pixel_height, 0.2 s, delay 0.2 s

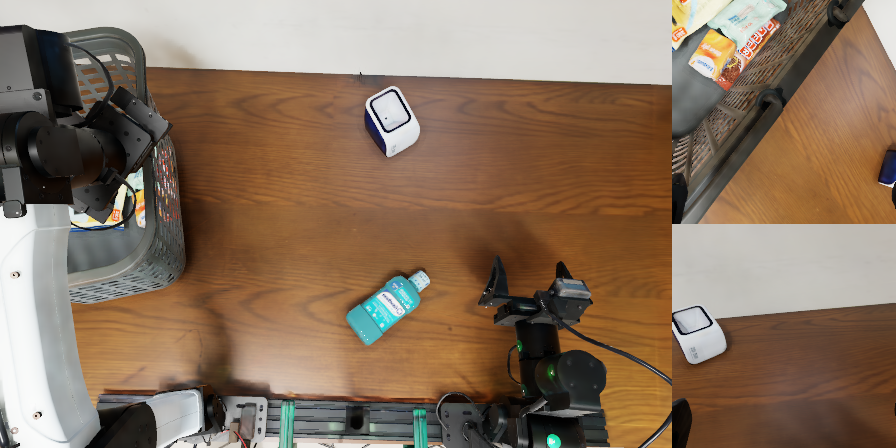R 313 630 165, 9 9 99, 100 3 -9, 97. L -253 463 262, -9 87 49, 60 -35 72, 96. Camera 819, 1 94 35, 100 -1 0

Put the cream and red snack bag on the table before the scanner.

R528267189500500500500 L094157324502462491501
